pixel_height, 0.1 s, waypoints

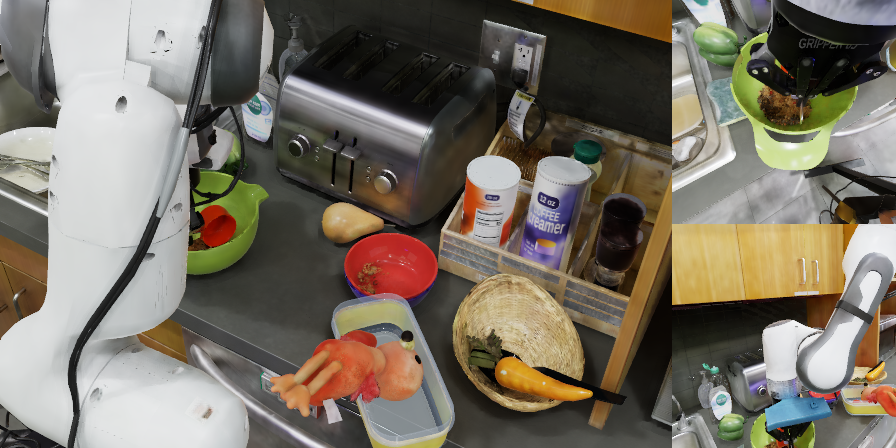R -234 921 973, 0 100 0, 52 0 -85, 2. Camera 978, 0 68 74, 100 0 0

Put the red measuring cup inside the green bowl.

R185237060500500500498
